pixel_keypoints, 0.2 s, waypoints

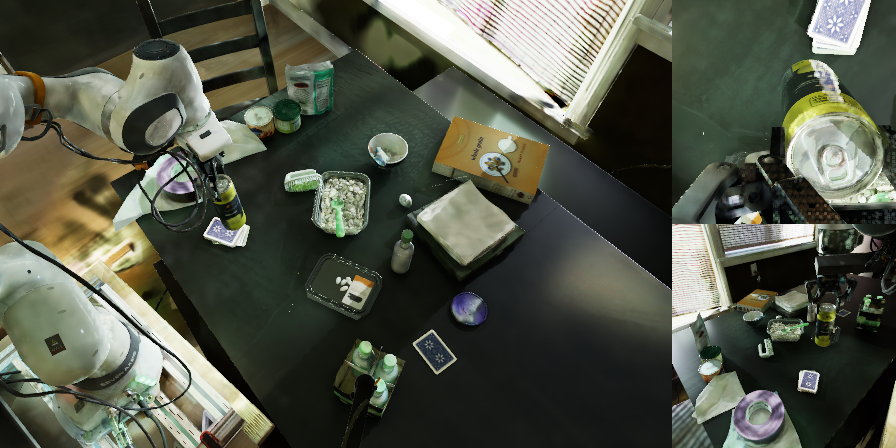R -249 -79 996, 7 55 83, 4 -84 55, 57. Camera 1086, 0 -53 -85

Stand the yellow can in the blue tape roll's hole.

R358361528372434533377405520
